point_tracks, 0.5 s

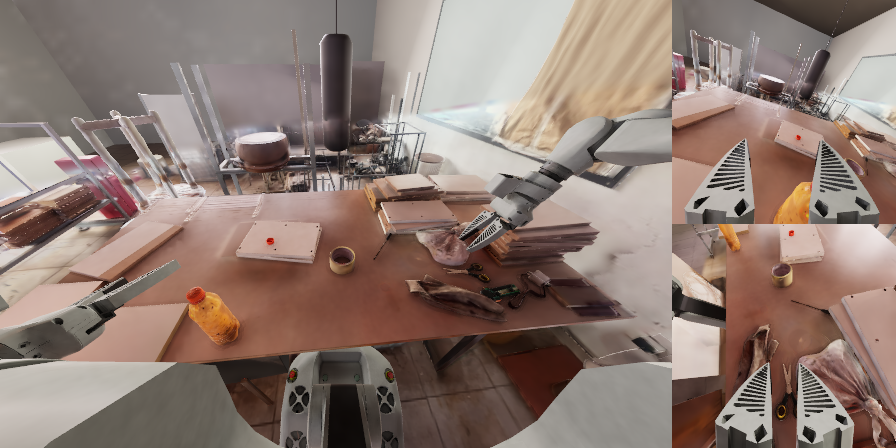R 417 57 592, -43 72 55, 14 -54 83, 47. L -387 104 385, 2 -32 95, 94 -31 -12, 119. Base. Camera 566, 0 -78 -63
0: (503.3, 213.4, 0.527)
1: (473.4, 248.9, 0.565)
2: (464.0, 235.7, 0.620)
10: (66.3, 322.1, 0.271)
11: (175.6, 265.0, 0.377)
12: (119.8, 283.8, 0.394)
base: (0.000, 0.000, 0.000)

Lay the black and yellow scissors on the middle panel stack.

0: (520.9, 227.3, 0.519)
1: (489.7, 262.3, 0.561)
2: (478.5, 246.7, 0.616)
10: (66.4, 322.1, 0.271)
11: (175.8, 265.0, 0.377)
12: (119.7, 283.9, 0.394)
base: (0.000, 0.000, 0.001)
